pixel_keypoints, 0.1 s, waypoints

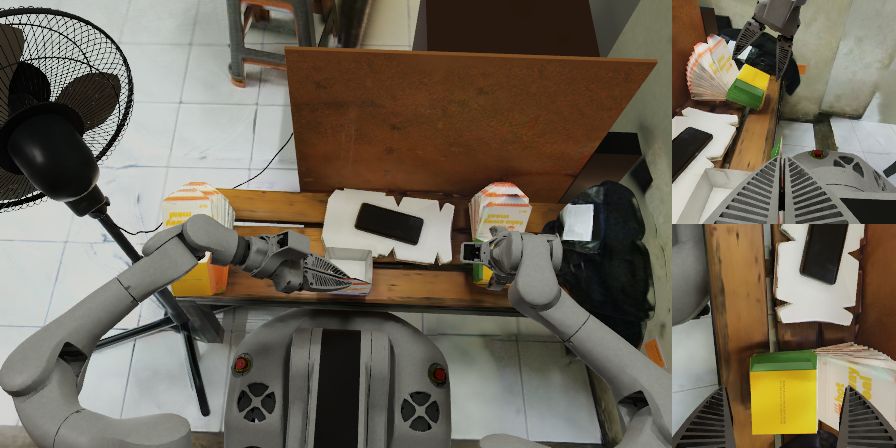R 352 78 1302, 8 9 99, 7 -99 8, 118. L 19 122 1223, 82 29 50, 2 85 -53, 2. Camera 1348, 0 -45 -90

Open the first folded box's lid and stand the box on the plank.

R667548500654598500657503500 L462572517510598517510588514
